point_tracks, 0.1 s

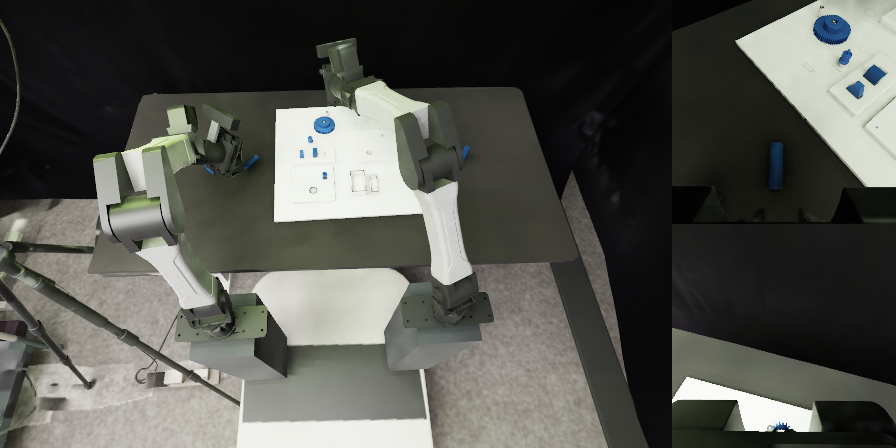R -5 -348 1007, -26 -46 85, 95 -27 15, 12. L -261 -148 963, 43 -17 88, 82 49 -31, 29. Camera 830, -1 -46 -89
0: (346.5, 105.2, 0.905)
1: (328.4, 98.5, 1.005)
2: (339.7, 95.9, 1.009)
10: (202.3, 169.4, 0.857)
11: (243.7, 171.6, 0.956)
12: (230.1, 163.5, 0.971)

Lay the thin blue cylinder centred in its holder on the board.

0: (342.2, 111.2, 0.929)
1: (327.6, 105.2, 1.032)
2: (334.4, 103.5, 1.035)
10: (201.2, 167.5, 0.854)
11: (243.1, 168.6, 0.952)
12: (229.2, 159.5, 0.966)
